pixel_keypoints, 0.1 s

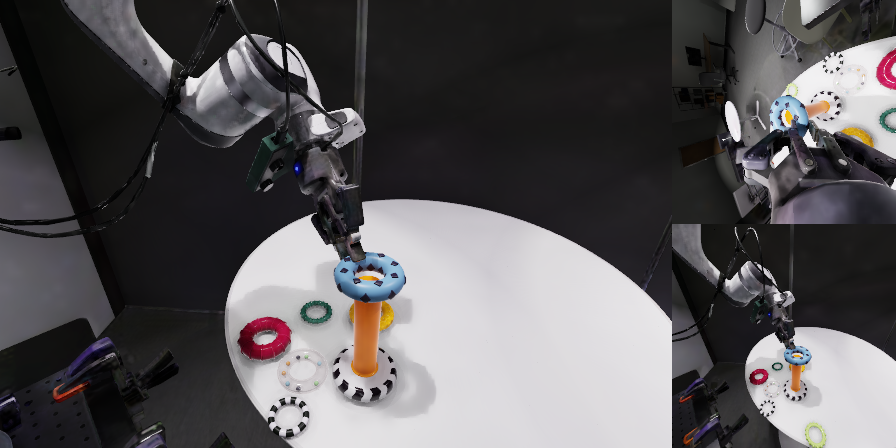R 23 46 520, 34 92 -19, -38 32 87, 29. Camera 503, 0 -88 -48

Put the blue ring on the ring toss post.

R487462522518568553512572504
